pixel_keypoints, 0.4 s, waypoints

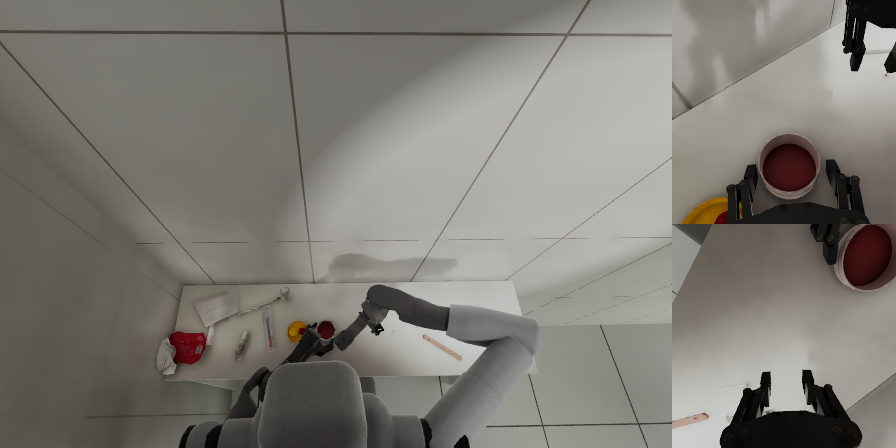R 107 327 1097, -2 48 88, -66 -67 35, 34. L -41 363 1130, 55 -34 76, 77 56 -30, 71. Camera 1192, 2 -48 -88

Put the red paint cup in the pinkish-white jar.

R527638502530657506518646498 L460707478495678471469655481
